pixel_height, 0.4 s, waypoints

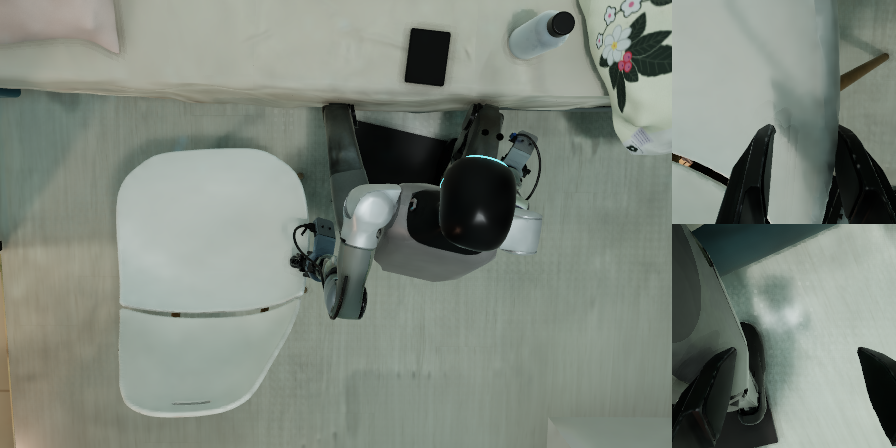R 435 1628 -49, 20 90 39, 90 -2 -43, 78. L -97 1445 -297, -51 86 -7, 84 47 -26, 34. Camera 1898, -1 99 -14, 100 1 0

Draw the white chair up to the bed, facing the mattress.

L298253452506502502466
